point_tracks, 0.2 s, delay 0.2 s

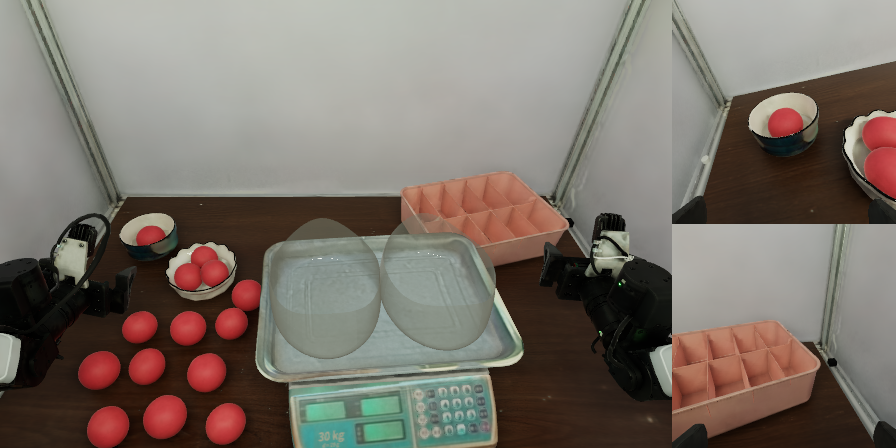R 412 45 725, 13 -57 81, 99 6 -12, 95. L -407 76 751, 7 -42 90, 98 21 3, 95. Camera 657, 0 -77 -64
0: (605.4, 301.7, 0.628)
1: (543.0, 248.6, 0.731)
2: (614.5, 253.0, 0.718)
10: (60.2, 307.8, 0.642)
11: (136.8, 273.8, 0.752)
12: (72.1, 260.1, 0.749)

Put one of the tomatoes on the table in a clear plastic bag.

10: (53.2, 309.9, 0.628)
11: (137.3, 284.6, 0.734)
12: (81.3, 261.7, 0.741)
